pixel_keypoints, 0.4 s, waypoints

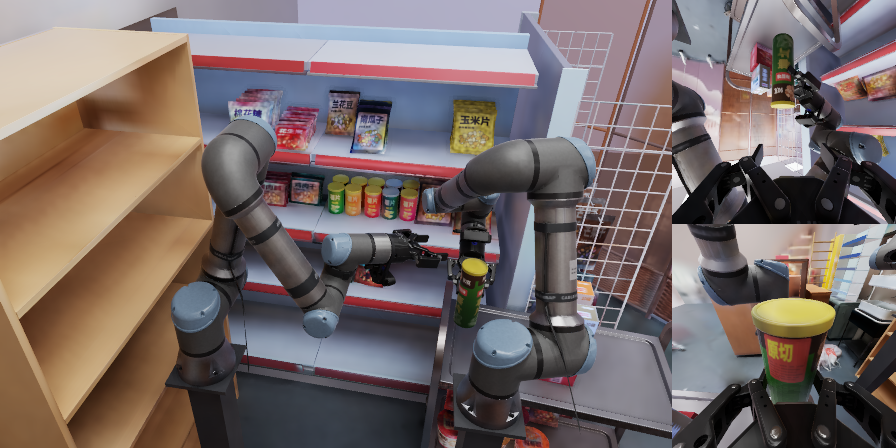R 387 200 1446, -17 86 -49, -98 -11 16, 68. L 267 62 1316, 89 1 46, -40 -50 77, 88. Camera 1272, 0 -84 -54

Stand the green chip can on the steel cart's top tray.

R643584570667632586655638566 L563536500591520498611551502
